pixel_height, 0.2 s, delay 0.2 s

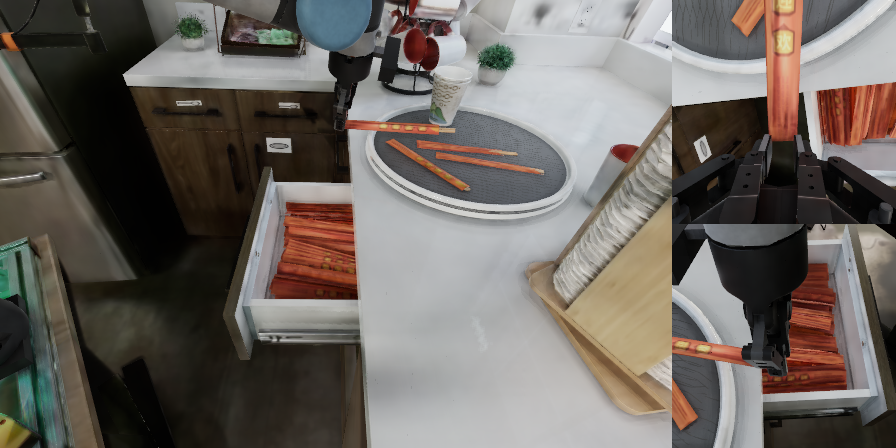R 21 301 636, -8 96 28, -18 26 -95, 20. Camera 407, 2 69 73, 100 -3 0

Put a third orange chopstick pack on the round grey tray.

R389111094499495506480
